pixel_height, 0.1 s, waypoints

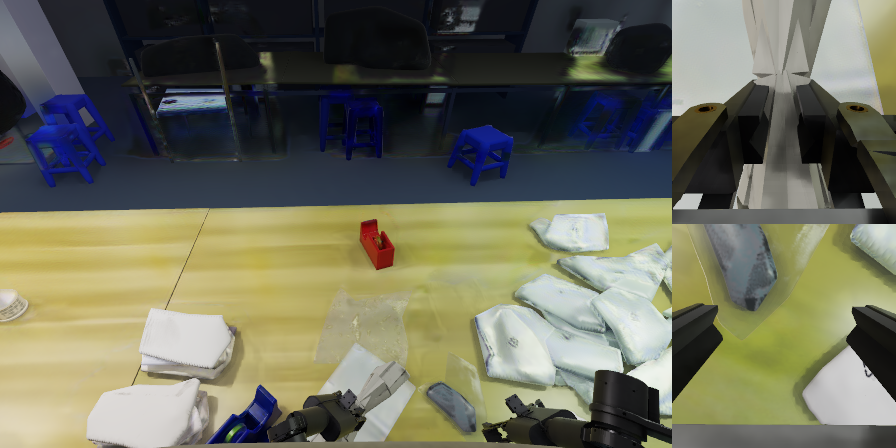R 381 835 264, -1 92 38, 92 -14 36, 75. L 43 902 313, 40 83 38, 70 0 -72, 16. Base. Camera 962, -1 66 76, 100 1 0

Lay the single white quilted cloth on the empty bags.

R502419127500500500502 L356409042501499498484 B500500500
